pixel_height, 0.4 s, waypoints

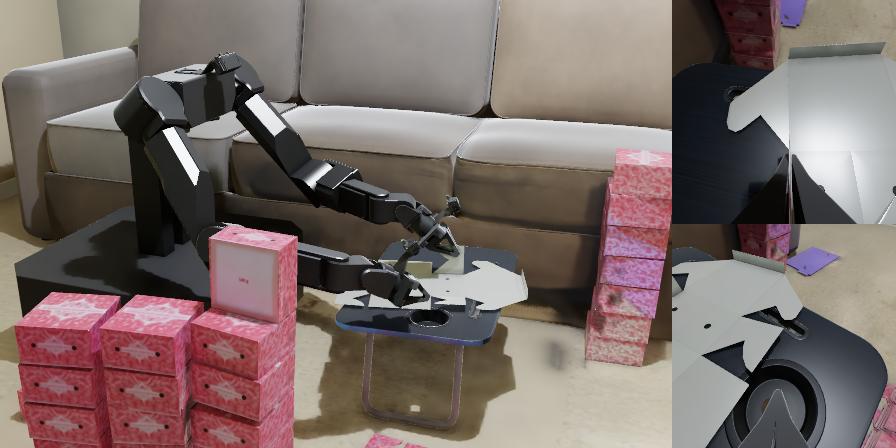R 194 722 1515, 82 47 32, 37 -3 -93, 0. L 295 718 1765, 76 65 -9, -13 2 -99, 2. Camera 1029, 0 34 94, 100 0 0

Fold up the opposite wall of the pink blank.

R441307272499499500500 L455252310500500500498
